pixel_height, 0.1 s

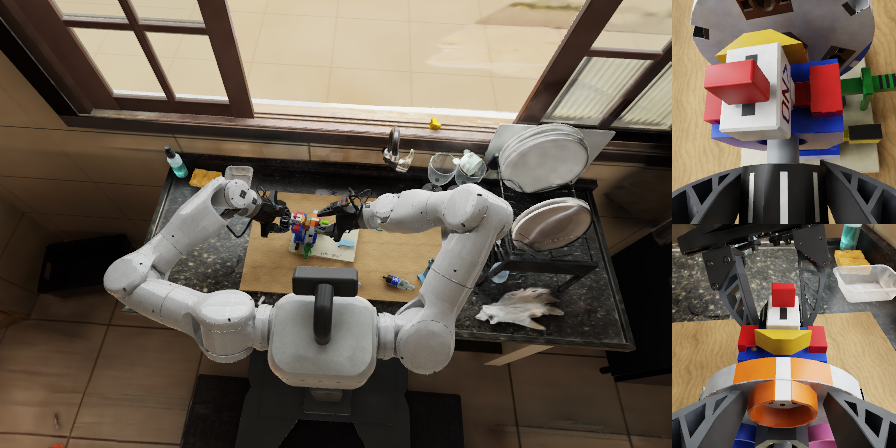R -41 1063 569, -85 50 16, 19 0 98, 43. L -146 1095 586, 53 84 12, -17 24 -96, 48. Camera 1209, 1 88 47, 100 -1 0

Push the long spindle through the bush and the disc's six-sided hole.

R321224139499500500494 L287223113500500500507
